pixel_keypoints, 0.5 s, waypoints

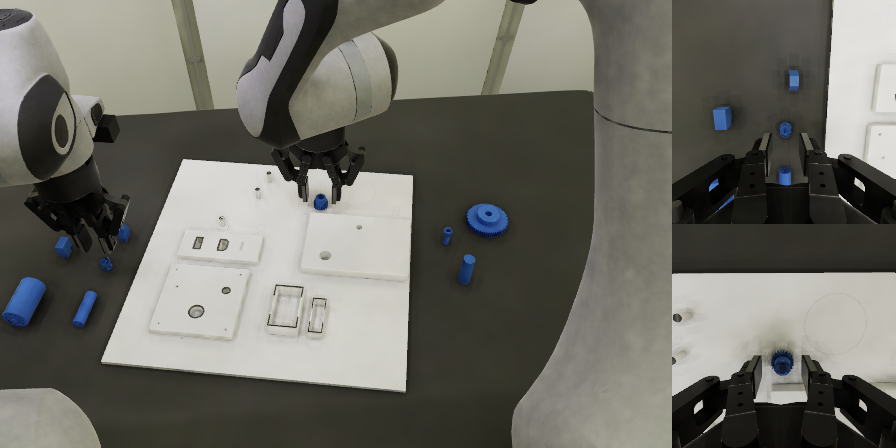R -24 -50 946, 1 68 74, 99 8 -8, 36. L -329 21 849, 1 67 74, 99 7 -8, 25. Camera 702, 0 -67 -74

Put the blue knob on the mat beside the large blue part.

R483357499478449498491451501 L239386506
